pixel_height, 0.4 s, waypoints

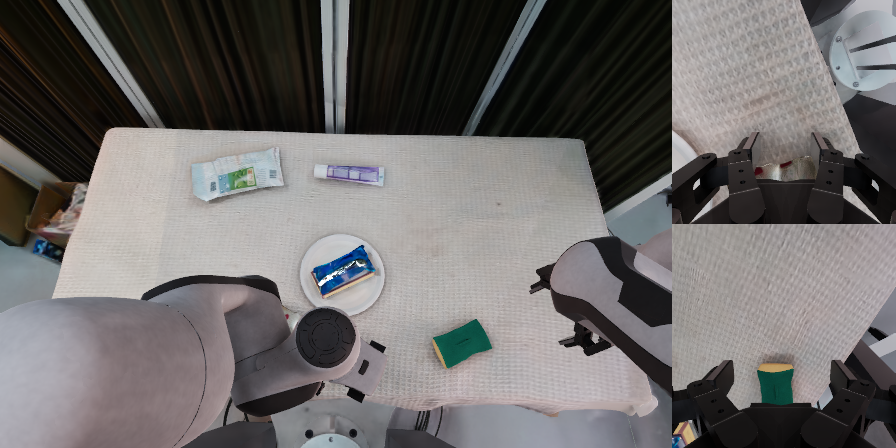R 357 706 113, -16 98 -6, 37 0 -93, 85. L -19 819 50, 0 100 -1, -45 -1 -89, 46. Camera 846, -1 93 37, 100 1 0

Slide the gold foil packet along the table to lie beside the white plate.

R551315139500500500499 L305353027501538499500
